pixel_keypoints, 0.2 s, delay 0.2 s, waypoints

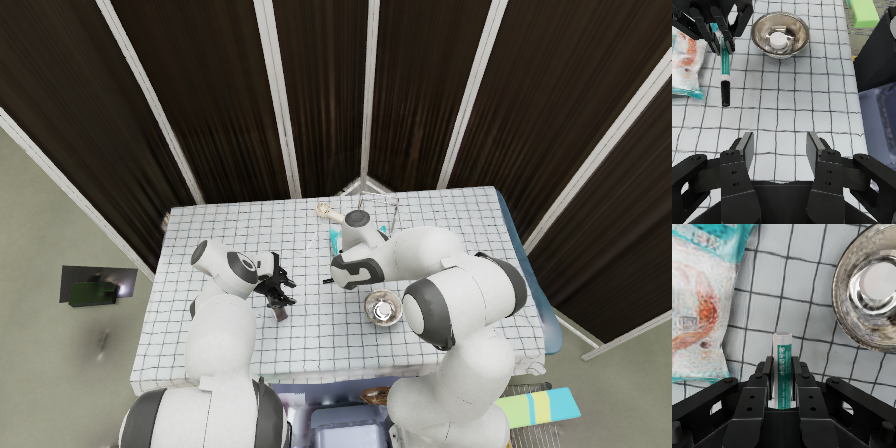R 67 171 1267, 3 57 82, 20 80 -56, 14. L -136 208 1113, 60 43 68, 7 81 -58, 45. Camera 1234, -2 -57 -82

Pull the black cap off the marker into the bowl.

R532556486529577484530585490 L446584509474615510473591506
